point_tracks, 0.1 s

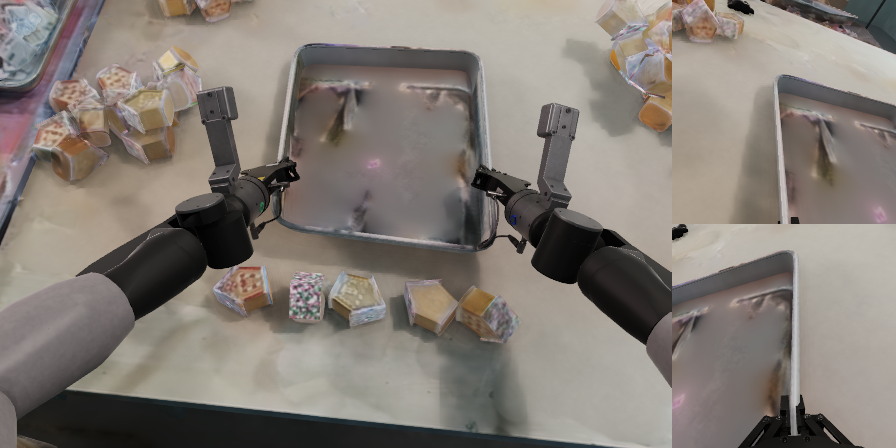R 234 -82 982, -17 -40 90, 94 22 28, 4. L -84 -95 989, 25 -38 89, 94 -13 -32, 4. Camera 874, 0 -49 -87
0: (519.3, 199.6, 0.874)
1: (479.3, 169.6, 0.978)
2: (492.8, 173.5, 0.985)
10: (254.9, 189.2, 0.883)
11: (289.7, 162.7, 0.986)
12: (275.8, 165.1, 0.993)

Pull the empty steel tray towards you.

0: (519.1, 201.8, 0.884)
1: (480.9, 172.5, 0.990)
2: (492.0, 175.5, 0.995)
10: (257.6, 193.0, 0.893)
11: (291.5, 167.5, 0.997)
12: (280.0, 169.4, 1.003)
